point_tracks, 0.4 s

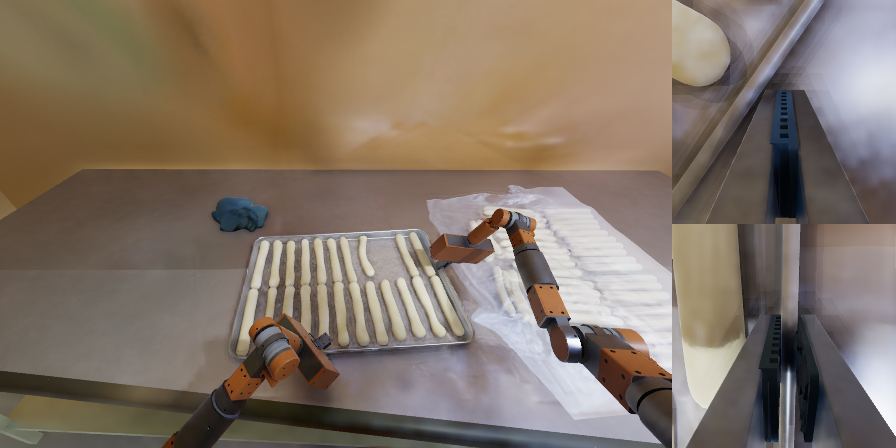R 358 140 933, -21 54 81, 98 12 18, 6. L -32 343 693, 33 55 77, 63 48 -61, 0. Base. Camera 730, 0 -78 -63
0: (461.7, 248.6, 0.835)
1: (437.6, 264.8, 0.931)
2: (444.6, 265.5, 0.935)
10: (303.6, 349.9, 0.601)
11: (325.8, 362.5, 0.686)
12: (321.1, 356.3, 0.699)
base: (0.000, 0.000, 0.000)

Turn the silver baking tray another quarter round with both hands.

0: (464.6, 250.4, 0.817)
1: (440.9, 266.6, 0.914)
2: (446.5, 267.4, 0.916)
10: (297.1, 346.2, 0.608)
11: (319.8, 358.4, 0.695)
12: (315.0, 352.5, 0.707)
base: (0.000, 0.000, -0.001)
